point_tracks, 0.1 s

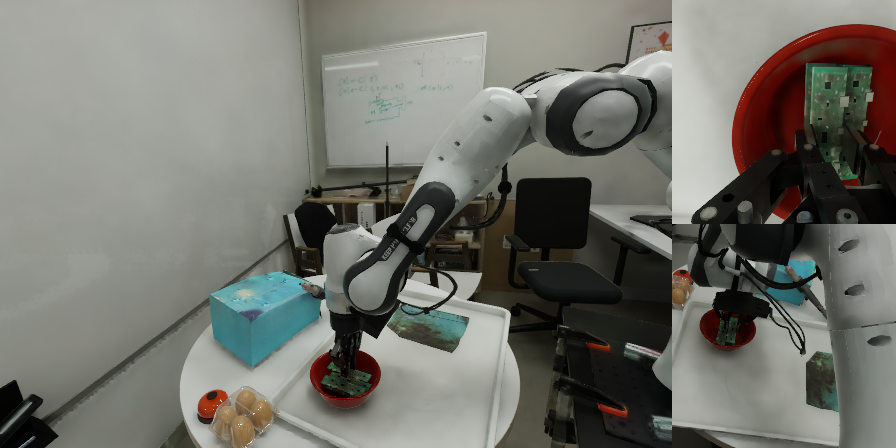R 28 337 758, 4 96 26, -48 25 -84, 25. Camera 590, -5 -96 -27
0: (346.6, 323.2, 0.727)
1: (352.4, 362.9, 0.777)
2: (343.6, 375.0, 0.739)

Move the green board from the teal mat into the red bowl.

0: (346.7, 325.4, 0.729)
1: (350.6, 367.7, 0.770)
2: (346.6, 373.1, 0.753)
